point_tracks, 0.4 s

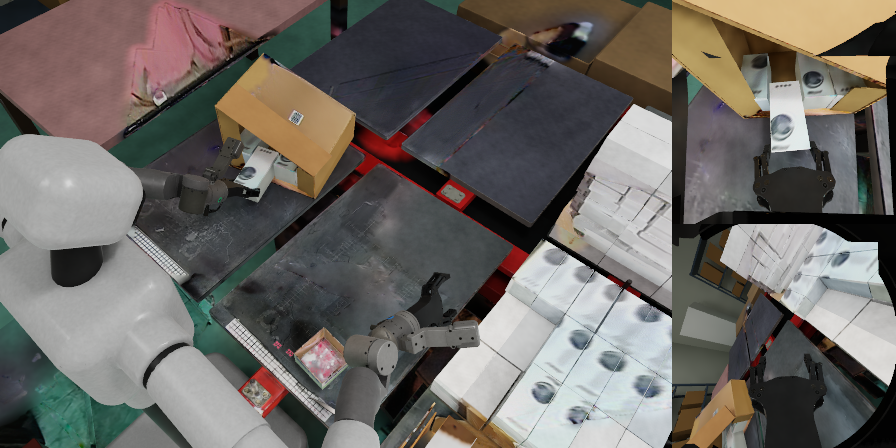R 228 145 1084, 67 -31 68, 21 95 22, 72. L -249 -101 1444, 30 -14 94, 91 33 -24, 72. Camera 1176, 0 -58 -82
0: (414.7, 320.3, 1.002)
1: (444.2, 274.1, 1.074)
2: (451.8, 315.7, 1.094)
10: (222.1, 190.1, 1.331)
11: (259.1, 192.0, 1.433)
12: (229.8, 181.4, 1.455)

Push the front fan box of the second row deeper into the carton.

0: (414.8, 320.2, 1.002)
1: (444.2, 273.8, 1.074)
2: (451.8, 315.7, 1.094)
10: (218.3, 197.7, 1.328)
11: (247.9, 196.1, 1.436)
12: (234.2, 191.0, 1.446)
